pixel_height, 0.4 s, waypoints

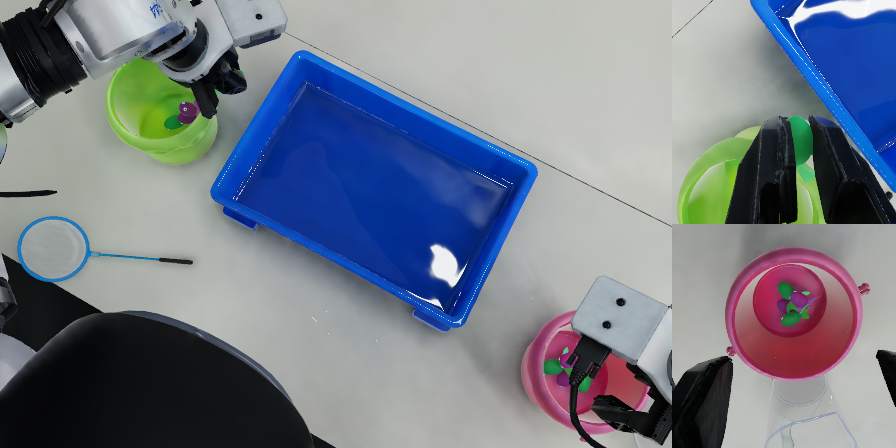R 249 581 20, -10 99 6, 58 1 82, 79. L -102 614 307, 30 94 15, 39 2 -92, 13. Camera 744, 0 97 24, 100 0 0

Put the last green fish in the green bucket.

R625366163500500500501 L192071129495489496495
